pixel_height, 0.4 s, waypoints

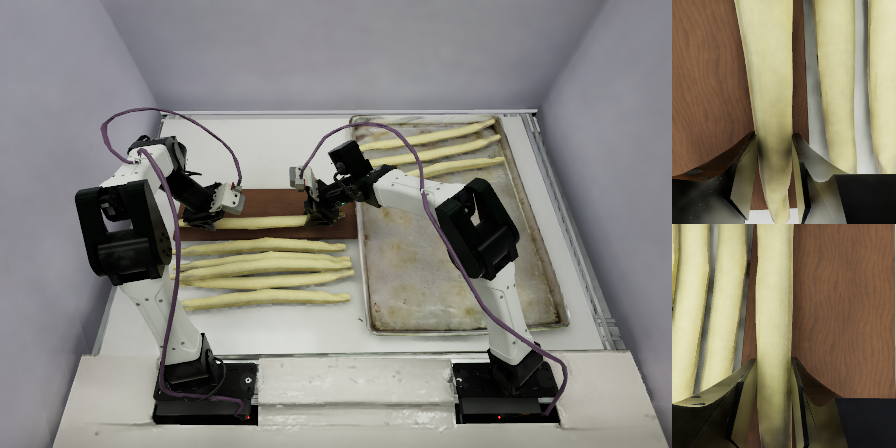R -67 800 477, -84 55 -6, -9 -2 100, 27. L -290 807 470, 46 89 -1, -6 2 -100, 28. Camera 859, 1 87 50, 100 -1 0

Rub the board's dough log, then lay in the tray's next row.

R314200132503499496494 L218205118501499497493
